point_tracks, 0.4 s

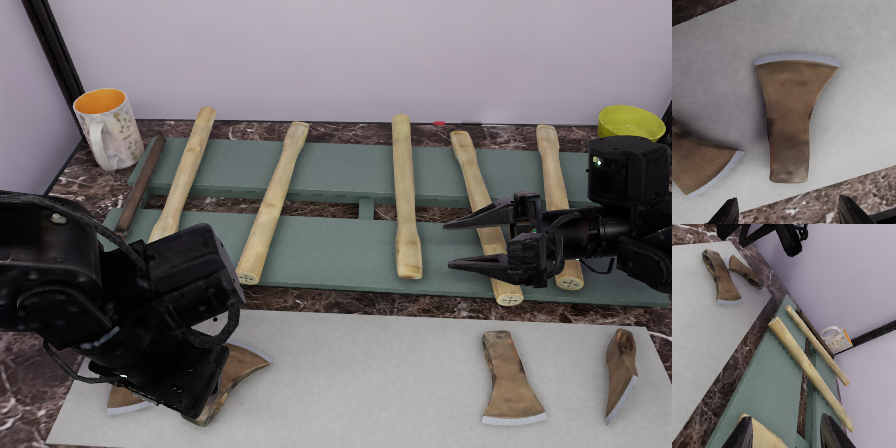R 140 24 578, -98 10 19, -13 -98 -13, 43. L -156 162 520, 9 52 85, 93 26 -26, 59. Camera 562, -1 -71 -70
0: (567.5, 234.8, 0.555)
1: (459.7, 271.1, 0.582)
2: (454.5, 218.2, 0.574)
10: (137.3, 342.4, 0.418)
11: (219.2, 392.6, 0.510)
12: (154.9, 366.9, 0.530)

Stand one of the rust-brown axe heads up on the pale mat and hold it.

0: (565.1, 232.7, 0.554)
1: (457.7, 270.6, 0.579)
2: (451.9, 217.9, 0.571)
10: (137.3, 342.4, 0.418)
11: (218.8, 392.5, 0.510)
12: (155.1, 367.1, 0.530)
